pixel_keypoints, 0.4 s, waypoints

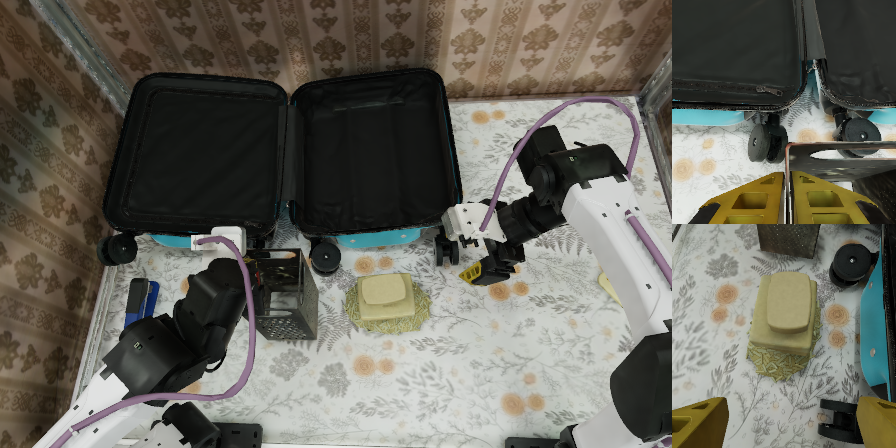R 193 46 739, -60 44 66, -18 -89 43, 63. L -145 65 735, 7 -42 90, 100 -3 -9, 2. Camera 898, -10 -42 -90

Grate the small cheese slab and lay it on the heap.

R690492500631583499615506501 L389639532416570526405570526
